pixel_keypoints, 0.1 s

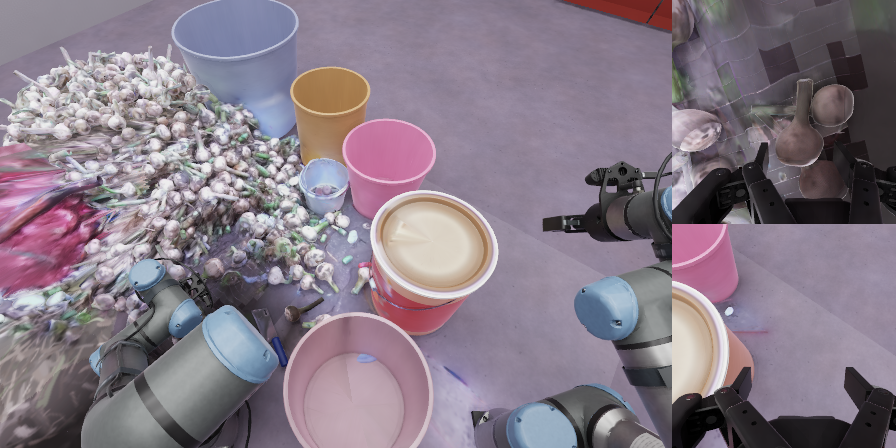R 499 7 780, 2 9 100, 100 1 -2, 87. L -433 291 1071, 0 57 82, 56 68 -48, 64. Camera 1083, -1 -57 -82

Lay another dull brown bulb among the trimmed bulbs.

L343625513363666510352629514
